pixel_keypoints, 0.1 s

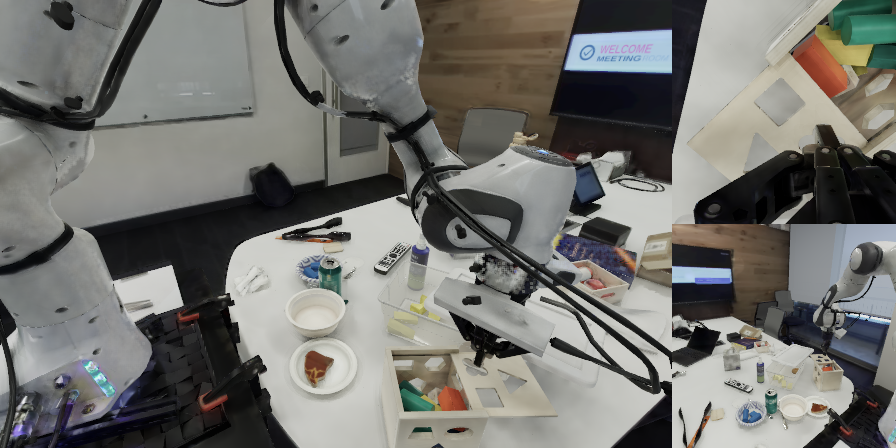R 239 222 540, 0 89 46, -74 -31 60, 0. Camera 636, 0 -89 -46

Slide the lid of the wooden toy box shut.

R661621508651711504636698510
